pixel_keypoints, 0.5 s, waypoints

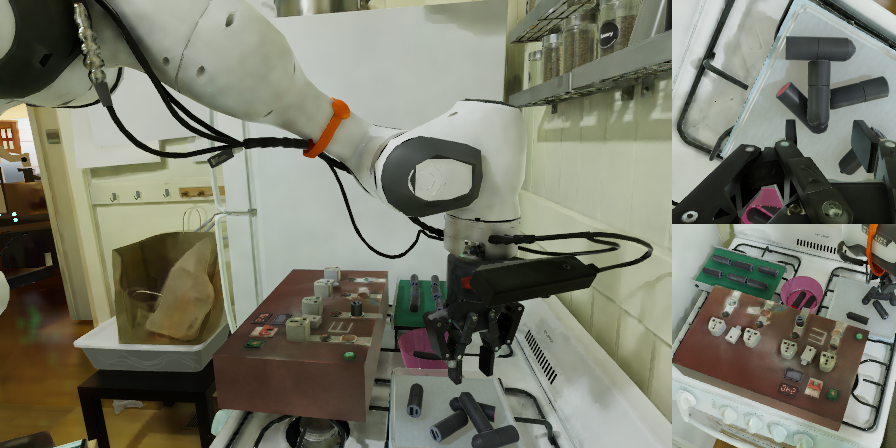R 182 197 543, 2 97 25, -95 10 -30, 44. Camera 420, -4 -98 -20

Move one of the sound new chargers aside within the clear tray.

R635640524648753518611767523
